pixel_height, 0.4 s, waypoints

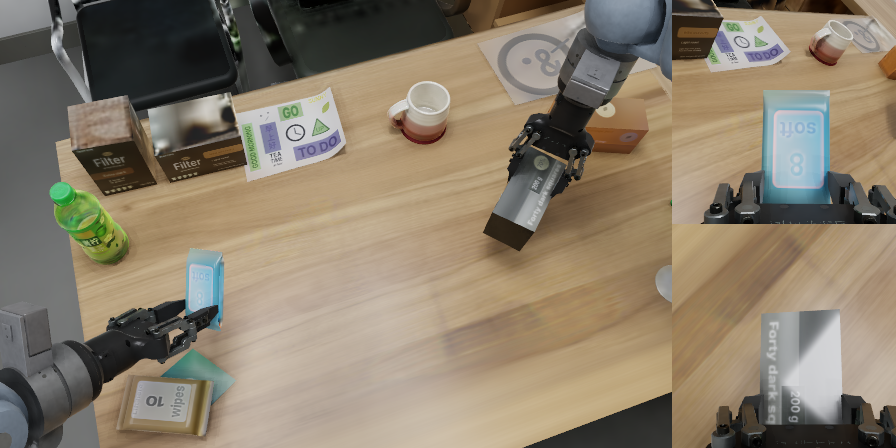R 288 756 422, -14 95 -27, -86 2 50, 59. L -176 728 231, 52 62 59, 85 -44 -29, 50. Camera 899, 0 90 43, 100 0 0

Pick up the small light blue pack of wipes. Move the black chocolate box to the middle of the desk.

R530189142500500500487 L195305165486475484489
